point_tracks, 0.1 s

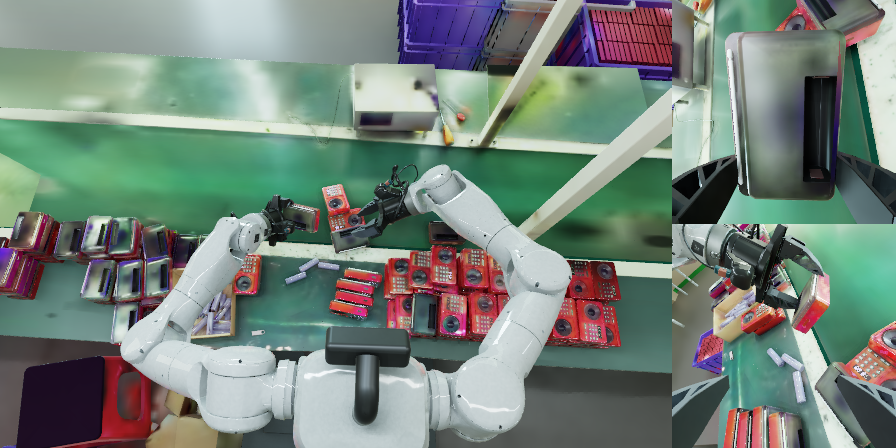R 65 2 1186, -81 34 48, 23 -57 79, 89. L -138 -26 1295, 41 -20 89, -12 96 27, 73. Camera 1315, 1 -38 -93
0: (397.7, 209.6, 1.129)
1: (355.7, 236.5, 1.143)
2: (363.0, 214.1, 1.229)
10: (268.4, 223.3, 1.188)
11: (288.9, 230.0, 1.307)
12: (291.6, 200.5, 1.282)

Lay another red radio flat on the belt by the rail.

0: (399.6, 212.6, 1.146)
1: (363.7, 244.5, 1.179)
2: (366.0, 214.7, 1.249)
10: (274.1, 216.4, 1.207)
11: (288.4, 225.4, 1.324)
12: (290.5, 208.8, 1.322)
